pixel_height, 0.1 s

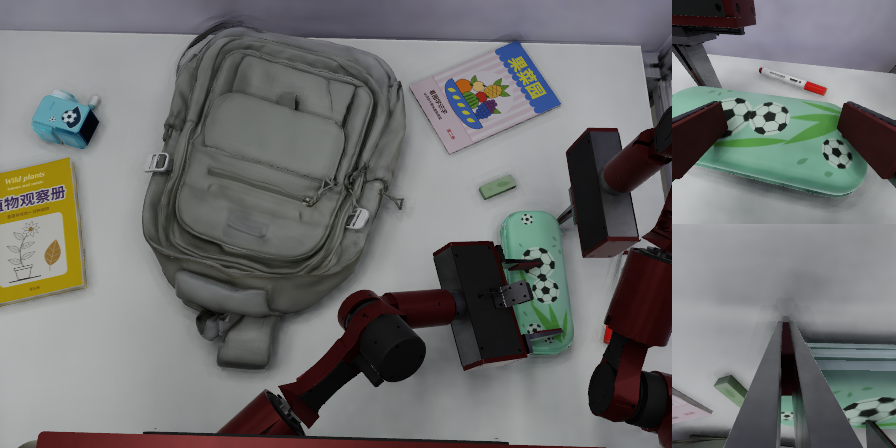R 346 945 354, -9 100 1, 3 1 -100, 0. L 282 912 227, 87 45 18, 20 0 -98, 92. Camera 969, 0 94 35, 100 0 0

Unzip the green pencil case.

R568227025500518501500 L538301054499501503499
